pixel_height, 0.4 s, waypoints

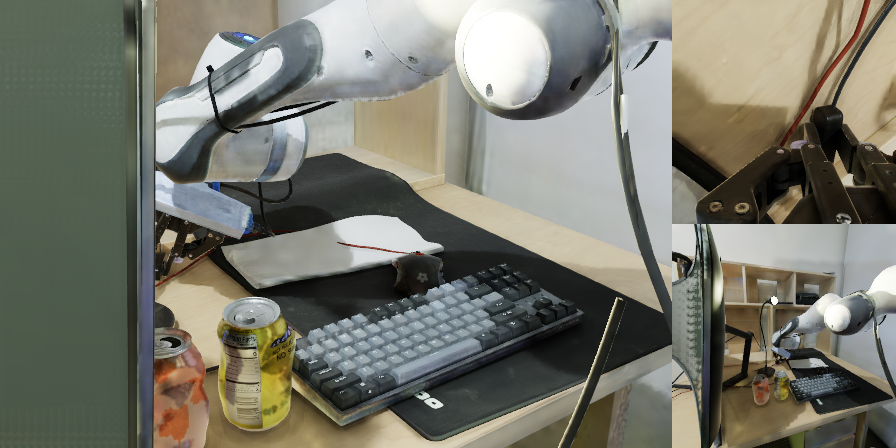R -239 464 1032, -40 90 19, -92 -40 -4, 21. Camera 484, 0 37 93, 100 0 0

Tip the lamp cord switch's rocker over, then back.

R160261022500500500514
